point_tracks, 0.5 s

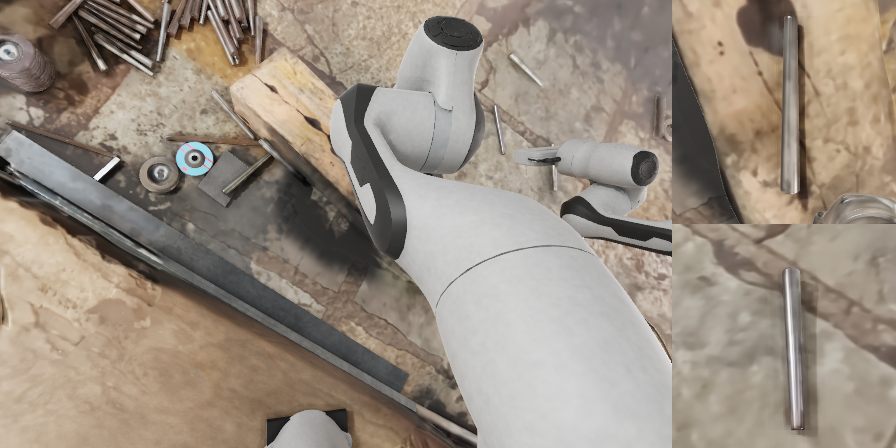R 544 -199 943, -28 -31 91, 96 -12 25, 46. L 107 -128 655, -9 32 94, 81 -53 26, 47. Camera 883, 24 -10 -96
0: (572.5, 157.9, 0.834)
1: (523.2, 152.7, 0.935)
2: (542.8, 151.1, 0.952)
10: (410.7, 118.9, 0.542)
11: (405.1, 149.0, 0.664)
12: (378.5, 165.7, 0.646)

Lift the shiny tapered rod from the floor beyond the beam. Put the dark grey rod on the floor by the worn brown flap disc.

0: (549.4, 156.1, 0.906)
1: (506.6, 146.5, 1.001)
2: (525.2, 144.8, 1.017)
10: (388.1, 126.9, 0.617)
11: (386.8, 152.6, 0.738)
12: (362.6, 167.6, 0.721)
